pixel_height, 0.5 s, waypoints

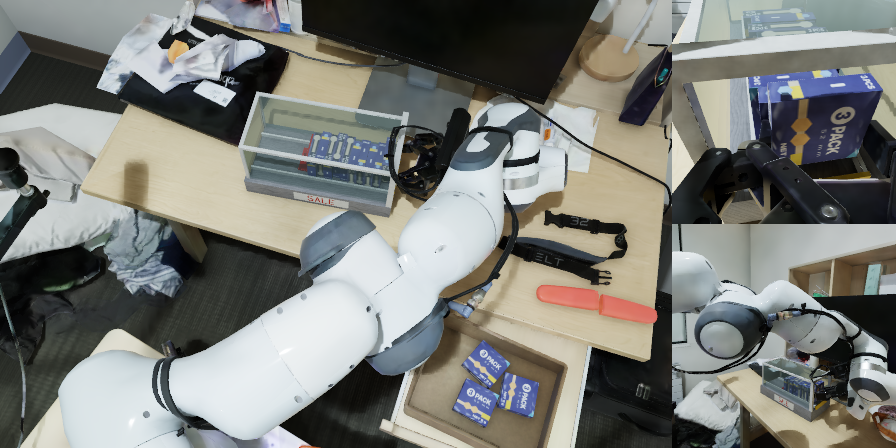R 114 1030 630, -85 43 31, 35 1 94, 68. Camera 1122, 0 90 43, 100 0 0

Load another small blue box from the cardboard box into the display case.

R393170075500502500499
